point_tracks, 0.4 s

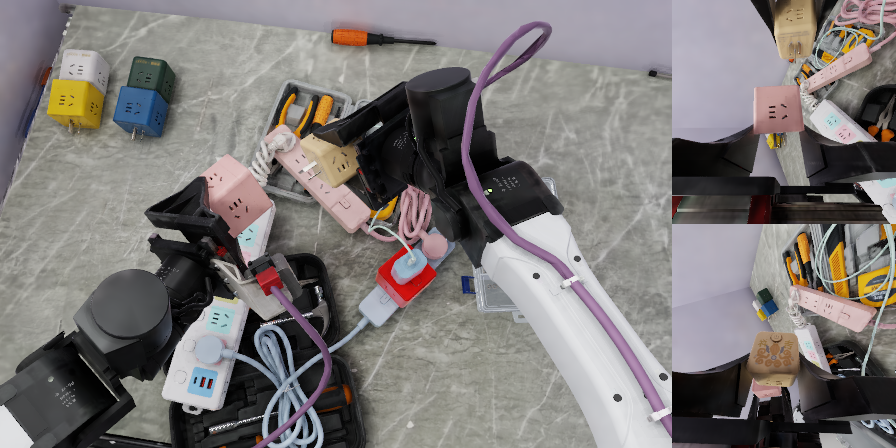R 1 -88 633, -49 -35 80, 39 73 56, 58. L -136 -18 591, 42 -72 55, 34 69 64, 61. Camera 787, 0 -30 -95
0: (394.7, 178.7, 0.537)
1: (324.4, 123.9, 0.611)
2: (349.2, 176.2, 0.655)
10: (150.1, 292.0, 0.525)
11: (232.3, 232.1, 0.617)
12: (197.6, 181.5, 0.565)

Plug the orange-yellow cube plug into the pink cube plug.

0: (385.9, 178.0, 0.524)
1: (316.3, 119.1, 0.594)
2: (335.7, 162.7, 0.634)
10: (150.1, 292.0, 0.525)
11: (229.1, 227.5, 0.612)
12: (201.4, 186.9, 0.570)
